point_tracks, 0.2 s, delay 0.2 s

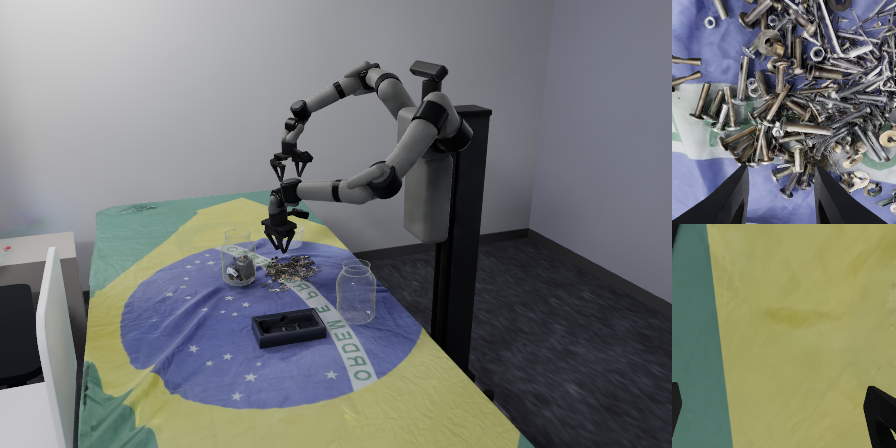R -172 -178 2330, 0 94 35, -71 25 -66, 89. L -173 76 1956, 4 89 45, 69 30 -66, 31. Camera 822, 0 -94 -34
0: (289.2, 145.2, 2.288)
1: (300.9, 173.7, 2.366)
2: (278.9, 179.6, 2.294)
10: (278.0, 214.0, 1.902)
11: (286.2, 251.0, 1.939)
12: (275.9, 245.6, 1.973)

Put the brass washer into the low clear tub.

0: (289.2, 145.3, 2.288)
1: (301.0, 173.8, 2.366)
2: (279.0, 179.6, 2.294)
10: (275.7, 226.1, 1.818)
11: (280.9, 266.1, 1.844)
12: (274.5, 260.2, 1.882)
